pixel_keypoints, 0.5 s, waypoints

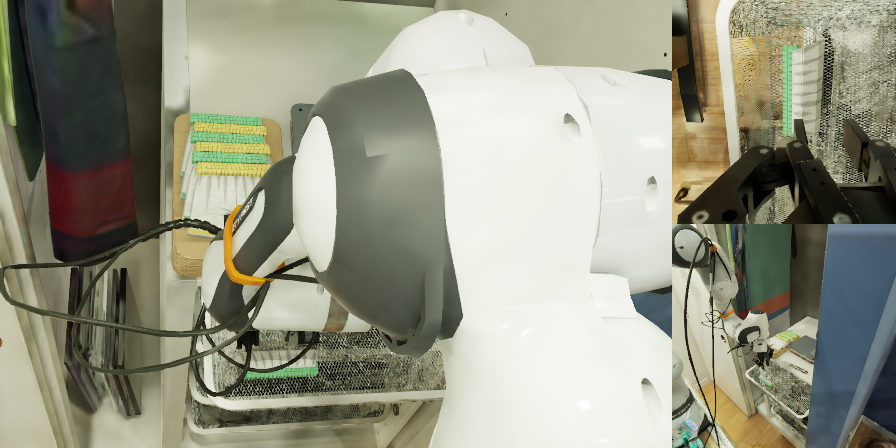R -58 131 987, -20 55 81, -13 -83 54, 34. Camera 885, 20 -55 -81

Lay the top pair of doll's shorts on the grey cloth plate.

R471537452466635462445590451
